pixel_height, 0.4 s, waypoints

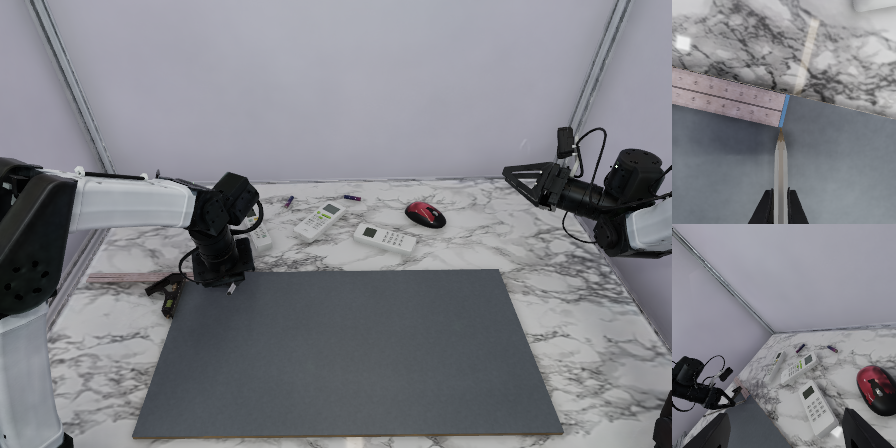R 316 446 650, -82 0 58, 44 65 62, 67. L -204 606 544, -1 96 27, 96 -6 26, 7. Camera 656, -1 65 76, 100 1 0

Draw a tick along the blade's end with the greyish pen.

R512176210500500500501 L232273070505509499493
